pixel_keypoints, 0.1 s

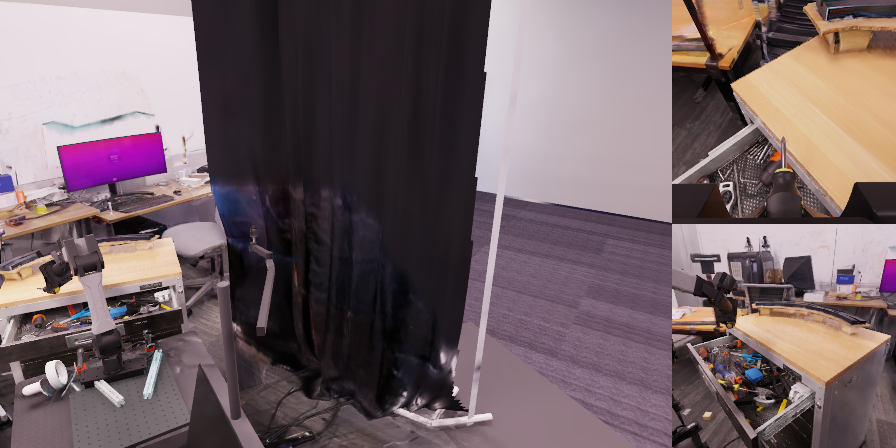R -1120 260 1772, -81 47 35, 25 -28 93, 28. Camera 904, 0 -94 -35

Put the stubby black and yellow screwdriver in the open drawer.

R226583473212597498218595482
